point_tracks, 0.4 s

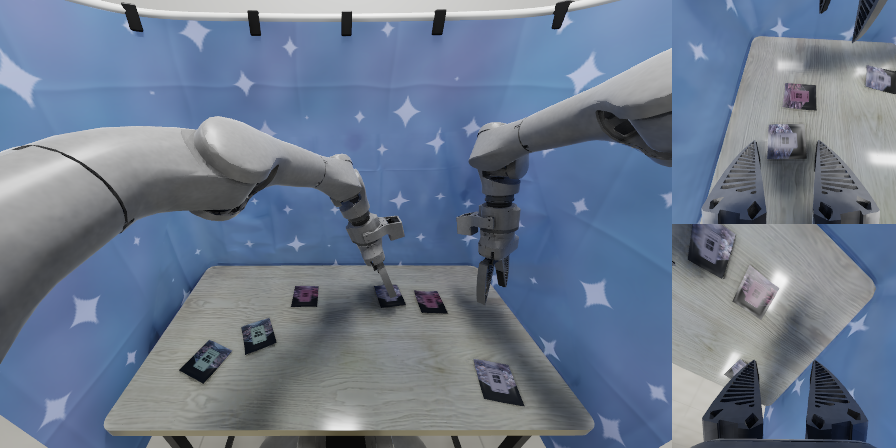R 417 177 657, 14 94 31, 82 -29 49, 97. L 156 173 755, 39 78 50, 10 50 -86, 101. Base. Camera 597, 0 -87 -50
0: (495.1, 249.6, 0.619)
1: (480.7, 300.1, 0.628)
2: (503.2, 281.8, 0.685)
10: (374.9, 252.3, 0.695)
11: (392.9, 295.3, 0.703)
12: (381.9, 267.6, 0.806)
base: (0.000, 0.000, 0.000)

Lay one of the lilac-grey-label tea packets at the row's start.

0: (495.1, 249.6, 0.619)
1: (480.5, 300.2, 0.628)
2: (503.3, 281.7, 0.686)
10: (376.8, 260.3, 0.714)
11: (394.2, 301.9, 0.722)
12: (383.2, 274.0, 0.826)
